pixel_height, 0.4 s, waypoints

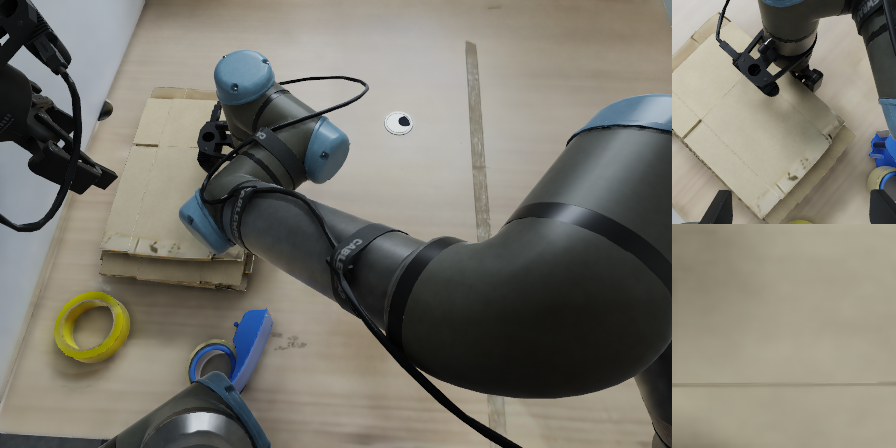R -127 788 438, -3 100 1, 8 0 100, 87. L -279 463 312, 24 95 19, 62 0 -78, 88. Camera 796, -1 90 43, 100 1 0

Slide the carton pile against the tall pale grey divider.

R268196007500500500501 L088154337499498500500
